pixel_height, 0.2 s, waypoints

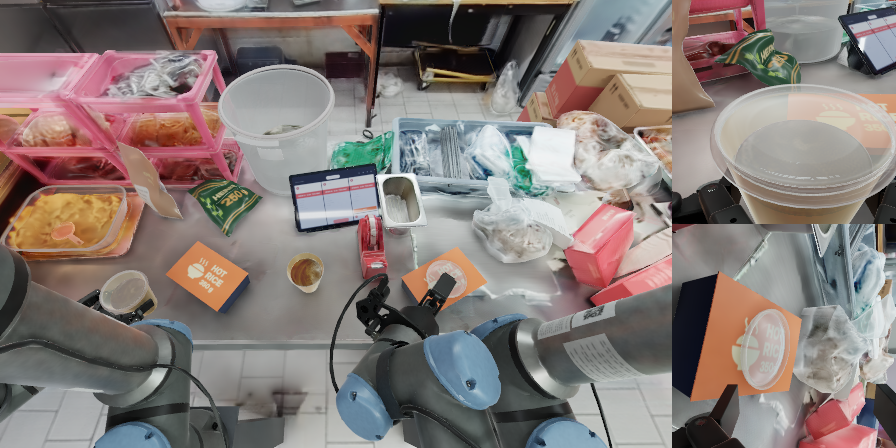R 197 596 202, 55 50 66, 32 -86 39, 88. L -452 649 219, 46 35 82, 87 0 -49, 75. Camera 744, -1 85 52, 100 2 0

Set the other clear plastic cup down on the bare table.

R438292149 L142296081500500500499
